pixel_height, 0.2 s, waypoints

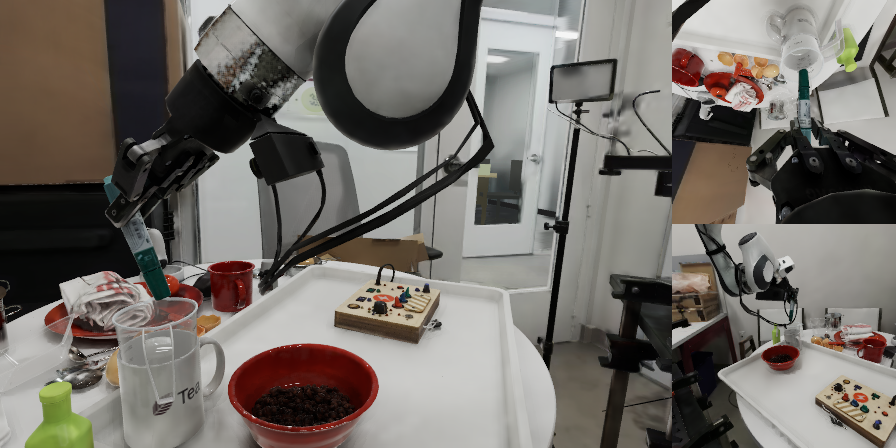R -207 62 396, -68 72 13, -18 1 -98, 22. Camera 310, 0 18 98, 100 -2 0

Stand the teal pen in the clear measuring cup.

R130234223500500500478
